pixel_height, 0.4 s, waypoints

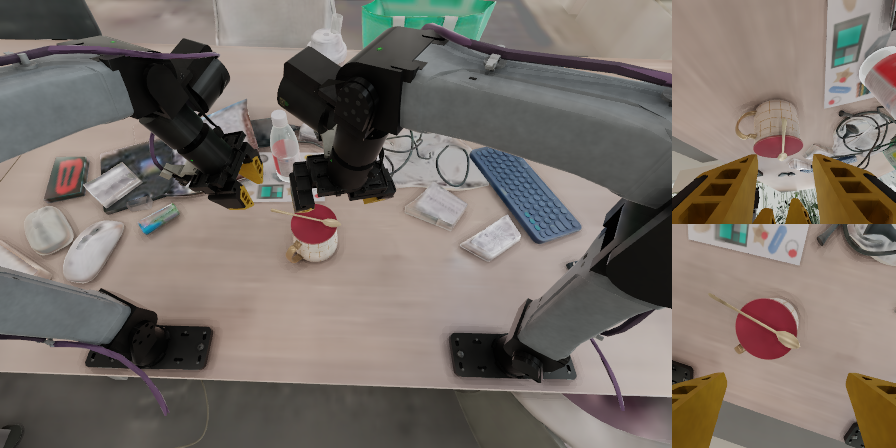R 4 400 278, -16 98 12, 96 12 25, 92. L -145 421 312, 40 92 0, 21 -9 97, 39. Camera 566, 1 86 50, 100 -1 0

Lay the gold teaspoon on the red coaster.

R337201165500500500501 L250186161503503497501
